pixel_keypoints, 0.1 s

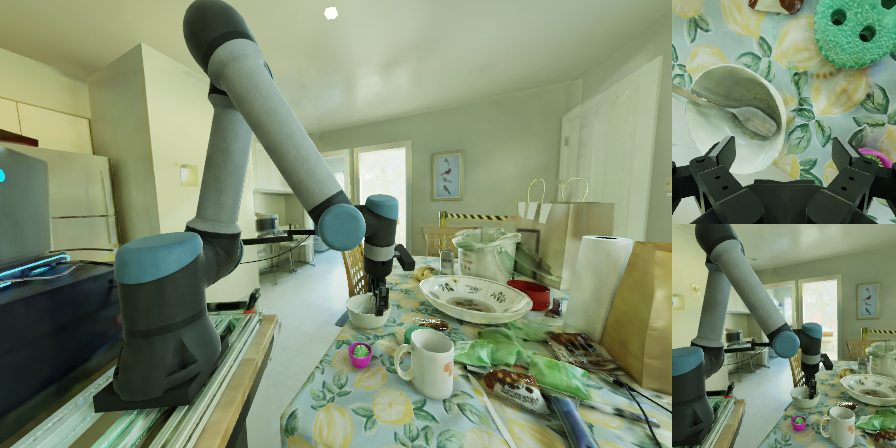R 110 219 598, 1 92 39, 7 39 -92, 85. Camera 388, -3 -100 -9

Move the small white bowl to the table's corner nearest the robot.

R540571515536611484540636548
